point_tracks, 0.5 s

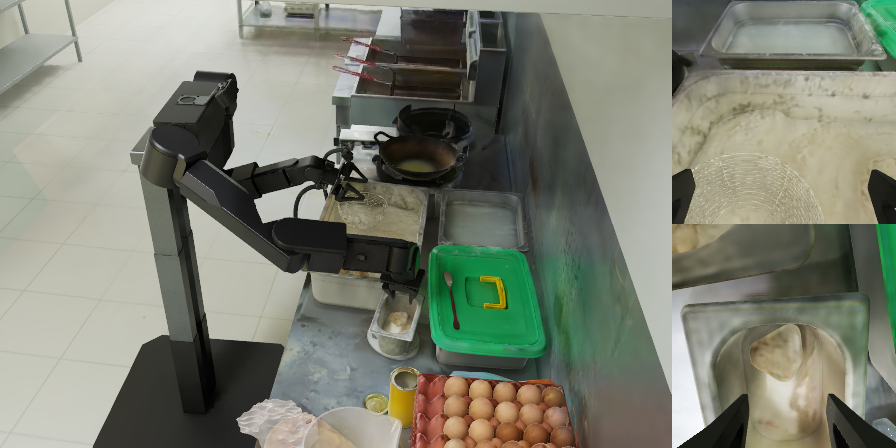R 173 192 1717, 6 73 68, 94 20 -29, 44. L 84 -112 2078, 92 37 11, -13 58 -81, 99. Camera 1284, 0 -83 -56
0: (402.8, 266.2, 1.635)
1: (390.5, 295.0, 1.726)
2: (414.3, 300.6, 1.708)
10: (327.4, 174.0, 2.065)
11: (360.6, 198.9, 2.030)
12: (364.4, 178.7, 2.126)

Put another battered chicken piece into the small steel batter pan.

0: (386.4, 227.4, 1.751)
1: (386.7, 258.6, 1.841)
2: (405.1, 266.7, 1.789)
